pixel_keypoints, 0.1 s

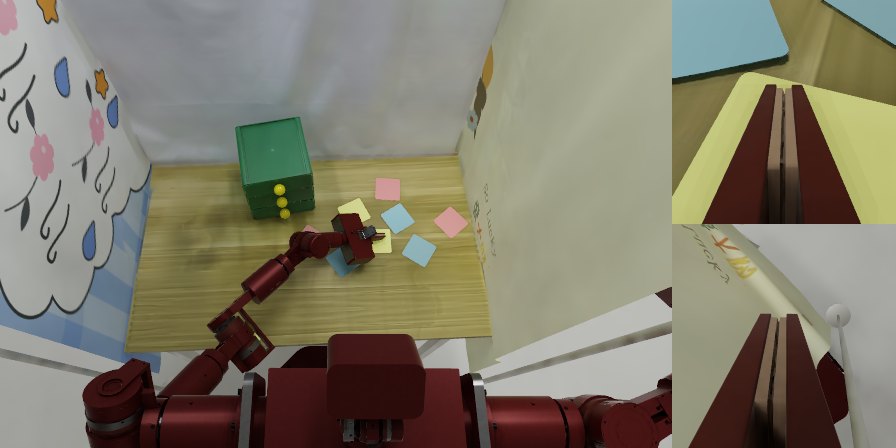R 525 86 867, -3 11 99, 72 69 -6, 0. L 130 37 1395, 79 -4 61, 32 87 -36, 0. Camera 1313, 1 -40 -92

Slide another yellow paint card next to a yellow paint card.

R830568500779564500787575500 L516538488549546487546537488
